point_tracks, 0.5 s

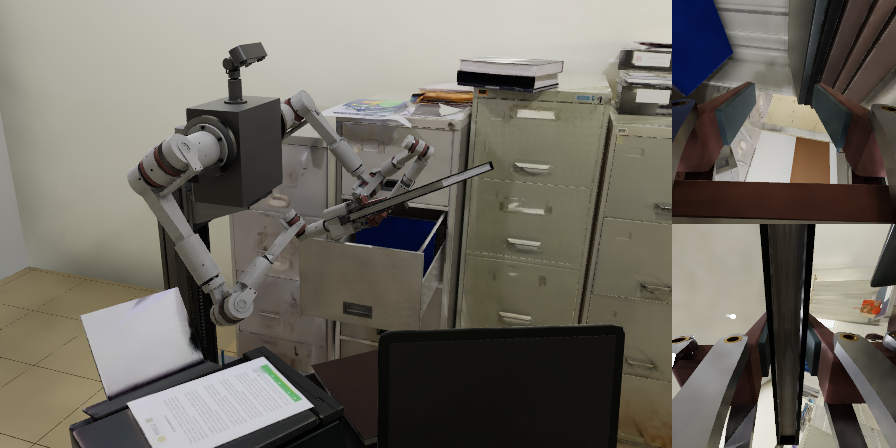R 119 -47 1582, 67 -24 -70, 34 94 0, 21. L 150 -18 2171, -46 66 60, -36 47 -80, 52. Camera 1007, 0 -94 -34
0: (350.2, 217.4, 1.665)
1: (379.8, 198.0, 1.582)
2: (385.3, 213.1, 1.582)
10: (396.5, 195.2, 2.100)
11: (375.7, 223.6, 2.142)
12: (382.0, 214.0, 2.200)

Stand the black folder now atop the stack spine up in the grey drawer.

0: (357.7, 236.9, 1.686)
1: (399.9, 229.6, 1.642)
2: (401.1, 236.8, 1.646)
10: (396.5, 195.2, 2.100)
11: (375.6, 223.7, 2.142)
12: (382.0, 213.9, 2.201)
